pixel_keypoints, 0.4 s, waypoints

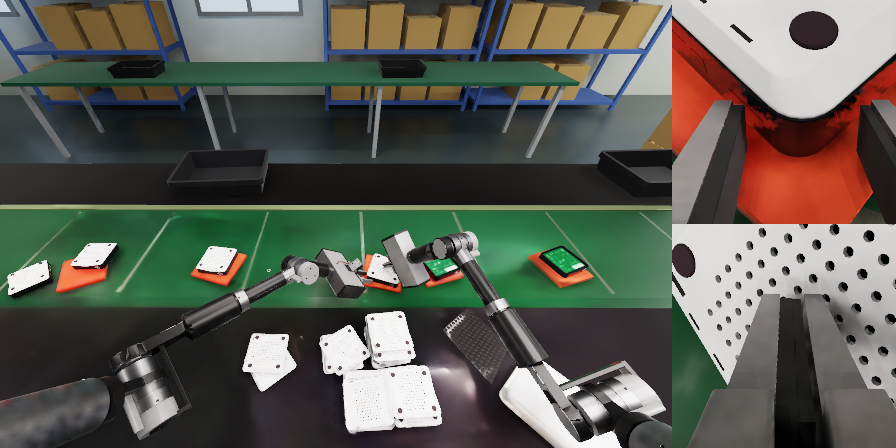R 160 131 930, -28 26 92, 40 91 -13, 0. L 95 169 926, 71 22 67, 44 60 -67, 26. Base. Head 0 42. Camera 771, 0 -74 -67

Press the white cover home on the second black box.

R568555503548559502551567502 L504573500533585504527573497 E500500
